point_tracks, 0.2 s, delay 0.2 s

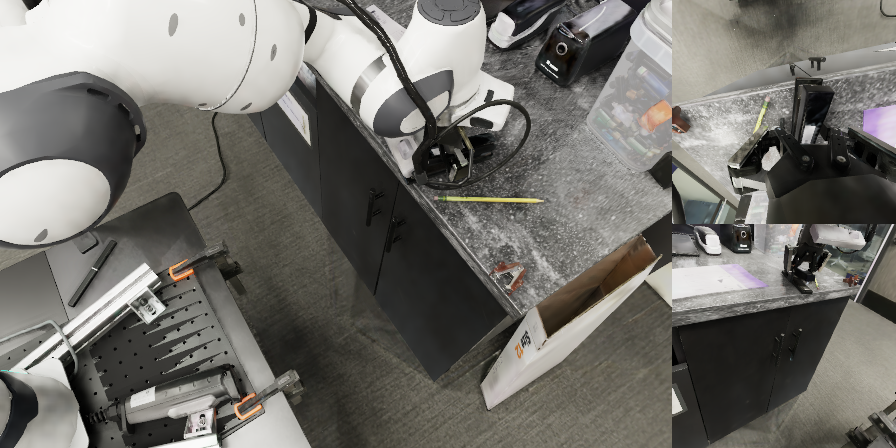R 187 -109 827, 18 38 91, -36 -83 42, 56. Camera 706, 0 -45 -89
0: (445.4, 121.5, 0.719)
1: (453.9, 178.5, 0.811)
2: (433.7, 144.6, 0.844)

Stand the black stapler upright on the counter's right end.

0: (447.5, 120.7, 0.723)
1: (449.1, 164.4, 0.828)
2: (443.9, 155.5, 0.836)
